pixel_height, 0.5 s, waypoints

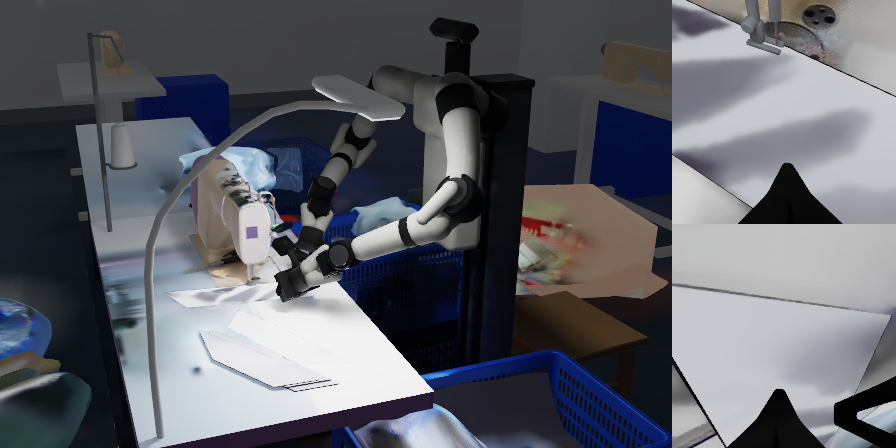R -94 804 1795, -27 83 -49, 19 -45 -87, 0. L -135 804 1731, -55 60 58, 73 0 69, 0. Camera 819, 0 34 94, 100 0 0

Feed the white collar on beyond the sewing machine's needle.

R292282011501499499500 L276295011499495499500
